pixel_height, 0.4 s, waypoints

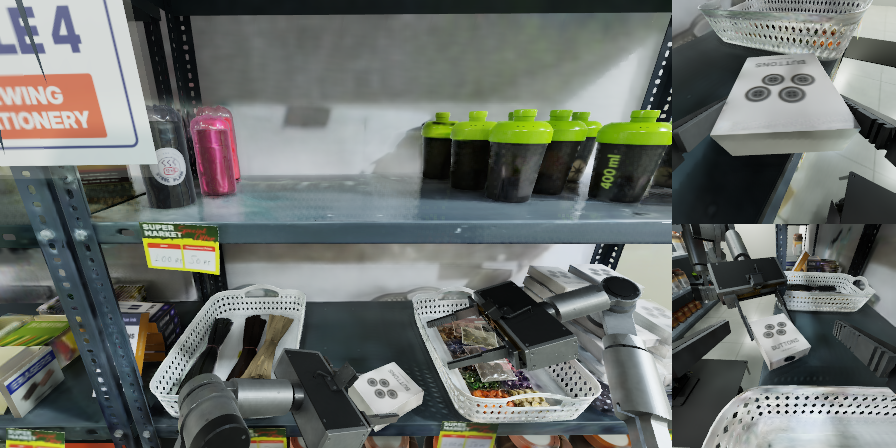R 190 372 419, -95 31 -4, -4 -1 100, 92. L 68 465 390, 74 51 44, 49 3 -87, 87. Base. Camera 516, 0 33 94, 100 1 0

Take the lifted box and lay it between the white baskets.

R444342144500500500500 L354388084505458488460 B500500500
